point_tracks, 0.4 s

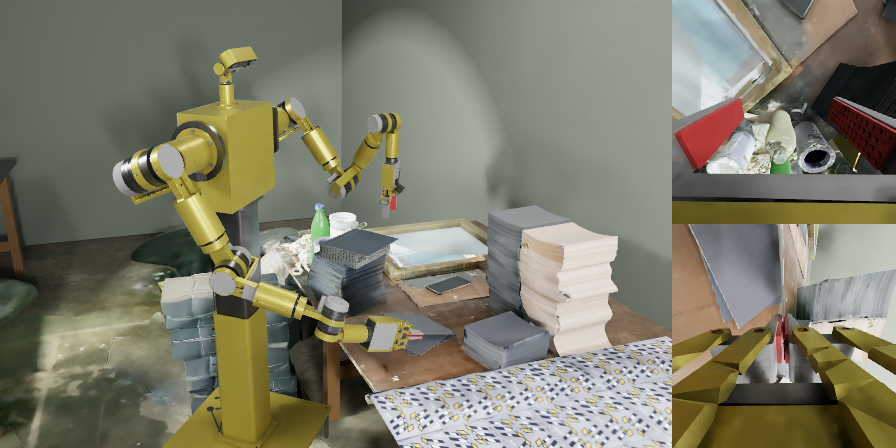R 241 327 1762, 76 12 63, 27 -95 -15, 1. L 200 -37 2218, -1 94 34, -38 32 -87, 83. Camera 987, 0 -94 -34
0: (388.4, 333.9, 1.686)
1: (415.9, 337.5, 1.764)
2: (418.1, 330.9, 1.760)
10: (390.7, 183.2, 2.177)
11: (385.2, 218.3, 2.173)
12: (393.5, 210.0, 2.263)

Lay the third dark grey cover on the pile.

0: (388.4, 337.6, 1.690)
1: (415.9, 340.8, 1.767)
2: (417.9, 334.6, 1.764)
